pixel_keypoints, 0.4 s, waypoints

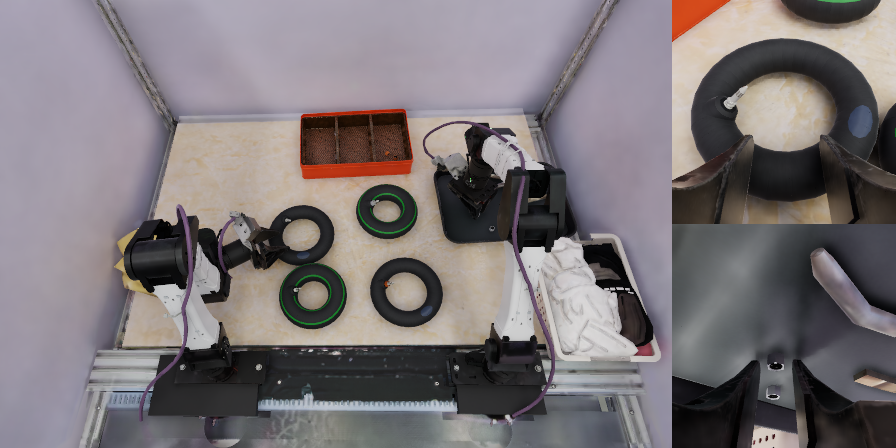R 377 -36 1098, 4 51 86, 77 -57 30, 25. L -144 41 1040, 84 -43 34, 54 71 -45, 50. Camera 979, -4 -48 -88

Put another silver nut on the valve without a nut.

R649442504634487505643475503 L402561508451544510439518510
